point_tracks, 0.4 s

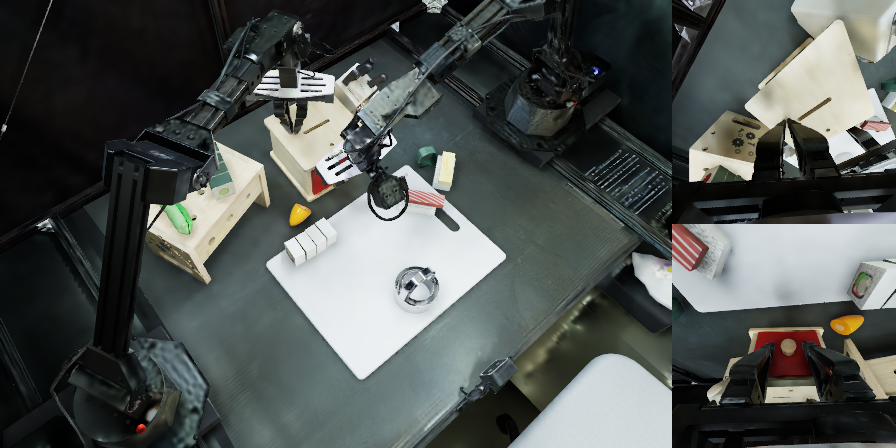R 14 -98 957, -18 28 94, -81 50 -30, 41. L -80 -178 932, 0 50 86, 100 4 -3, 0. Camera 833, 0 -51 -86
0: (357.4, 146.2, 0.843)
1: (356.1, 165.4, 0.966)
2: (330.4, 180.2, 0.947)
10: (287.7, 80.6, 0.828)
11: (298.6, 129.1, 0.932)
12: (288.0, 128.7, 0.932)

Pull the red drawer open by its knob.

0: (357.7, 147.2, 0.845)
1: (356.8, 165.9, 0.968)
2: (330.7, 181.1, 0.949)
